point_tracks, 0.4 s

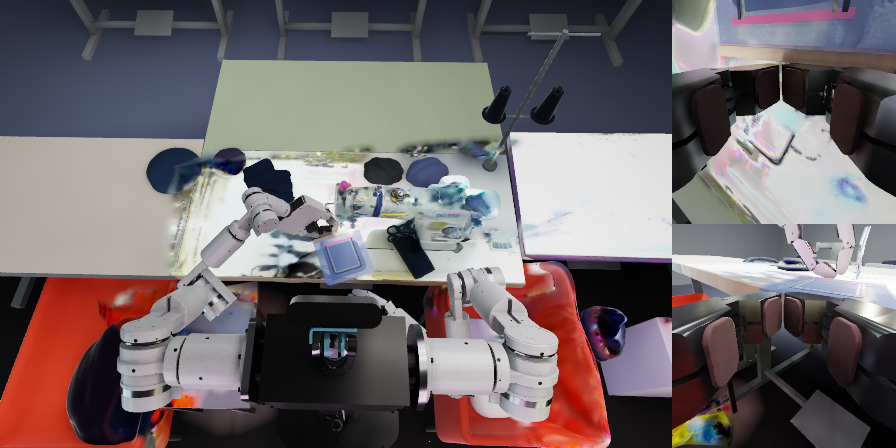R 55 252 1435, -70 -58 42, 71 -63 31, 17. L -13 21 1544, 52 22 82, -79 49 37, 13. Camera 1393, -1 -46 -89
0: (376.3, 317.2, 1.385)
1: (347.8, 297.9, 1.429)
2: (355.1, 290.9, 1.441)
10: (314.8, 222.4, 1.446)
11: (329.2, 231.5, 1.550)
12: (335.9, 227.3, 1.538)

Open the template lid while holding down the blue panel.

0: (376.2, 317.2, 1.385)
1: (347.8, 297.9, 1.429)
2: (355.0, 290.9, 1.441)
10: (315.4, 223.2, 1.442)
11: (329.6, 232.4, 1.547)
12: (336.4, 228.2, 1.535)
